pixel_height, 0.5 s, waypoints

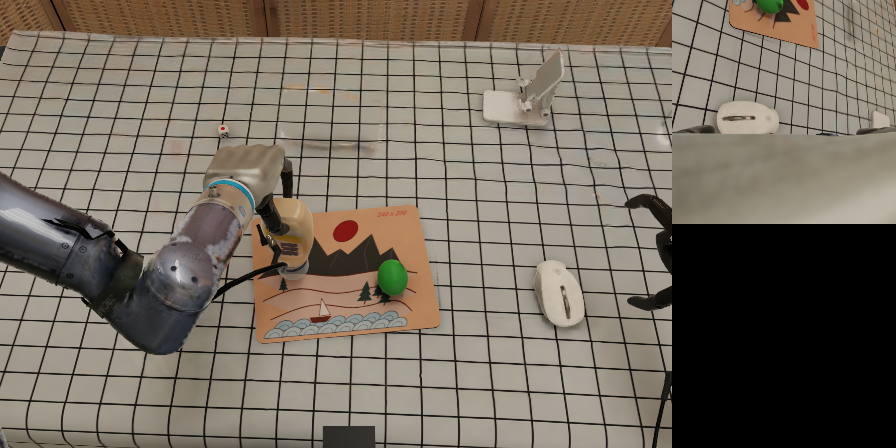R 355 677 368, -59 72 38, -2 -48 88, 104, tips -21 72 137, -29 161 139, -36 80 97, -44 81 71, -62 81 66. L -70 682 430, 40 91 -4, 8 1 100, 36, tips 1 95 121, 19 125 146, 22 76 85, 36 80 71, 53 80 66. Camera 845, -1 85 52, 100 1 0

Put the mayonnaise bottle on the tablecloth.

L196200175501500500464
